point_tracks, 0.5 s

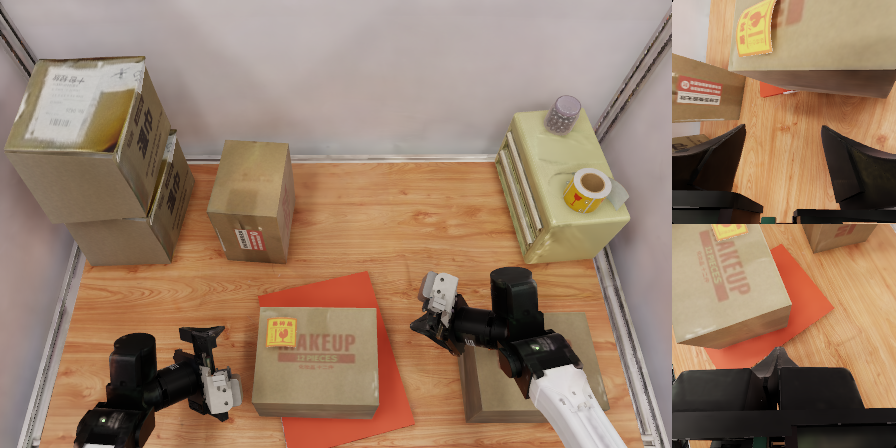R 136 172 886, -82 -4 57, 35 -82 45, 0. L -195 230 917, 71 -18 68, 14 98 11, 87. Camera 1027, -1 -49 -87
0: (486.2, 337.4, 0.818)
1: (414.7, 331.0, 0.882)
2: (418.1, 320.3, 0.891)
10: (160.1, 381.5, 0.835)
11: (229.4, 384.3, 0.923)
12: (219.2, 325.9, 0.912)

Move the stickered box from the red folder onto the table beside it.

0: (467.4, 350.2, 0.867)
1: (398.0, 357.3, 0.911)
2: (398.6, 346.1, 0.921)
10: (171.1, 379.7, 0.861)
11: (240.5, 382.9, 0.942)
12: (235.6, 328.8, 0.912)
